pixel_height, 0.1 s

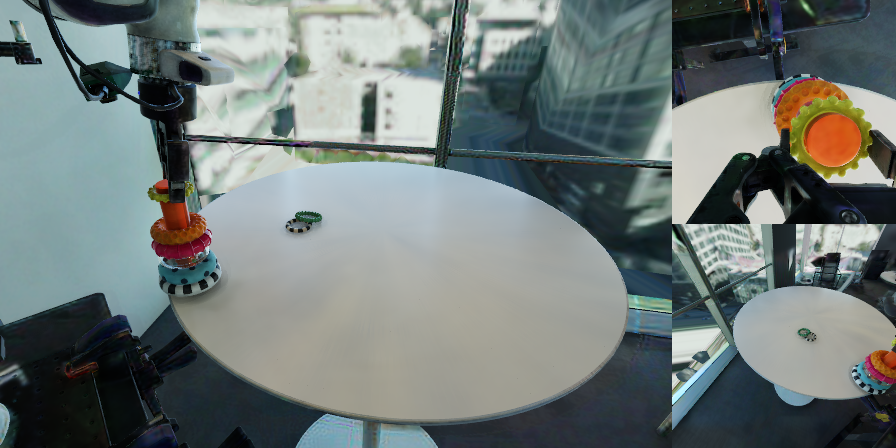R -259 235 537, -16 99 -4, -49 -5 87, 66. Camera 415, 0 48 88, 100 0 0

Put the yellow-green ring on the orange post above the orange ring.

R174198167501500499460
